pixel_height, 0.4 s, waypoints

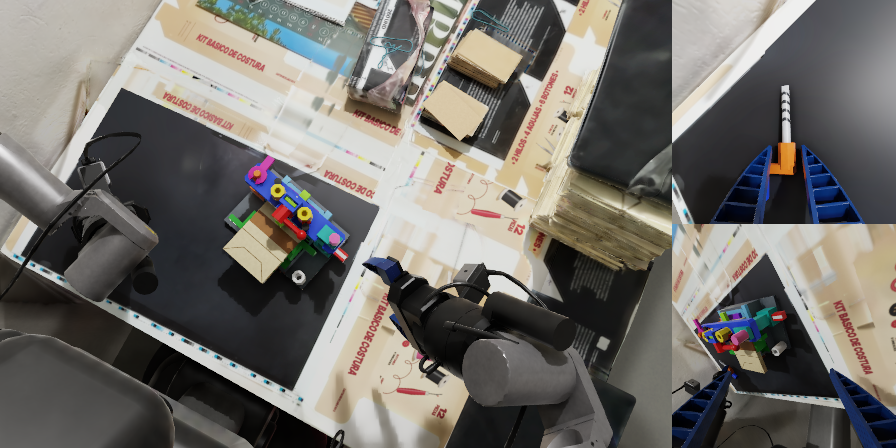R 68 793 66, -44 82 37, 42 55 -72, 102. L -422 950 232, -39 81 43, 89 21 41, 30. Camera 971, 0 98 22, 100 0 0

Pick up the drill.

R381294177500500500501 L111211017501500499475
